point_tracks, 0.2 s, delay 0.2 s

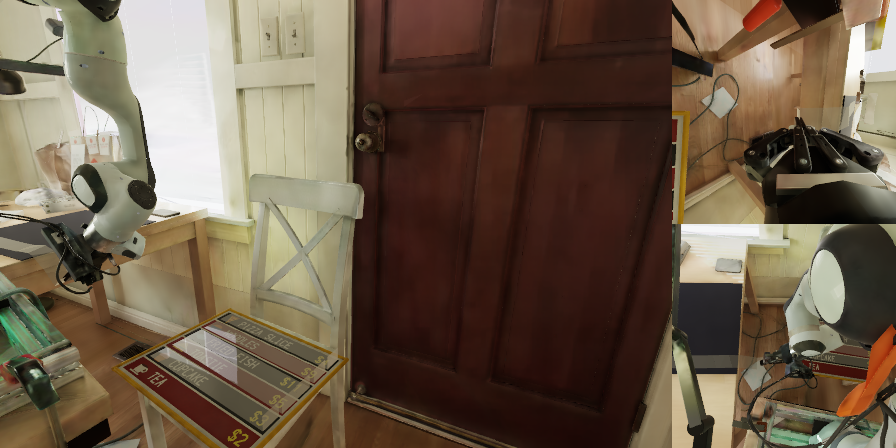R -678 134 860, -74 58 34, -61 -79 3, 2. Camera 325, -1 -96 -29
0: (92.9, 250.5, 0.820)
1: (71.9, 280.0, 0.860)
2: (67.0, 273.2, 0.861)

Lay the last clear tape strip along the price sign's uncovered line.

0: (93.0, 246.0, 0.811)
1: (71.5, 275.6, 0.852)
2: (66.9, 269.3, 0.852)
